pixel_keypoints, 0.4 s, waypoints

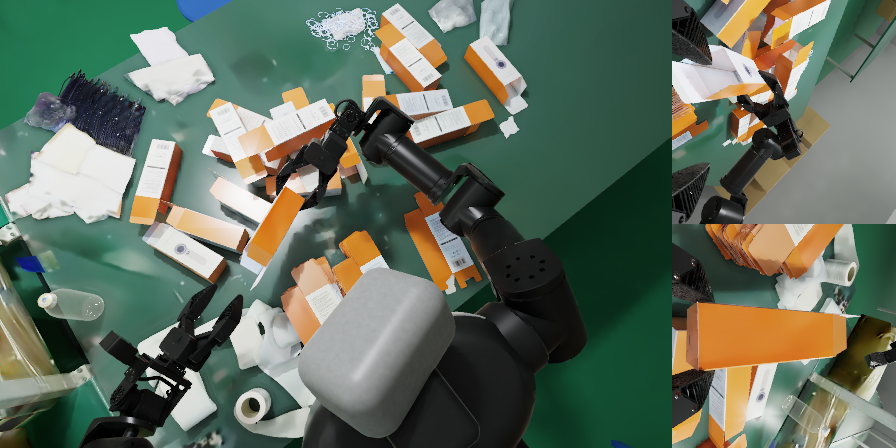R -114 -56 992, -59 74 32, -81 -55 -21, 60. L -209 125 802, 50 -77 40, 70 9 -71, 92. Camera 1091, 0 -29 -96

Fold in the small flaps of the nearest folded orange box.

R482408500465477498442455502 L368668551410589549393593560
